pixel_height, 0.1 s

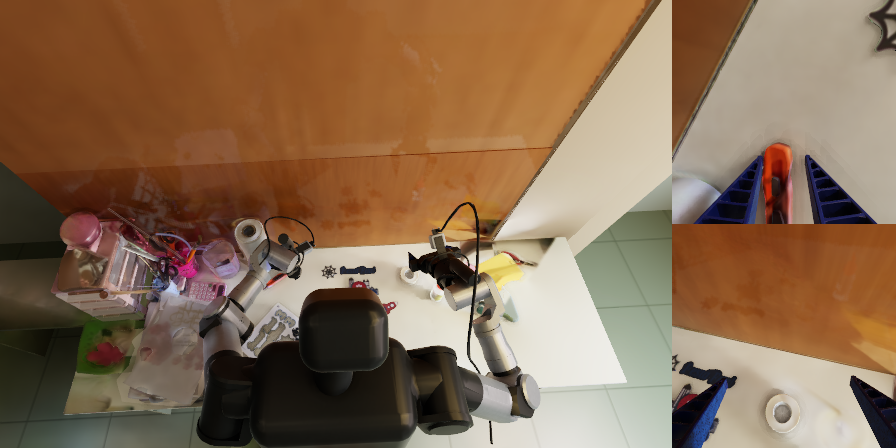R 275 1104 575, -25 56 79, 95 -1 31, 103. L -193 1333 614, 10 95 29, 60 18 -78, 38. Camera 1353, -2 85 52, 100 2 0

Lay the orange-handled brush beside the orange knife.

L293269021500500500503
